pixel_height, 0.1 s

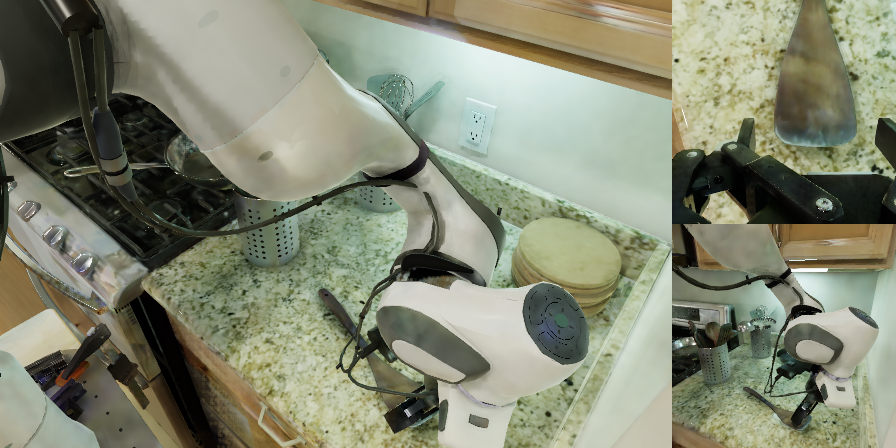R 122 647 339, -19 94 29, 84 0 54, 88. Camera 706, 0 67 75, 100 0 0

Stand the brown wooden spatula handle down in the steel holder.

R423401058500502499500
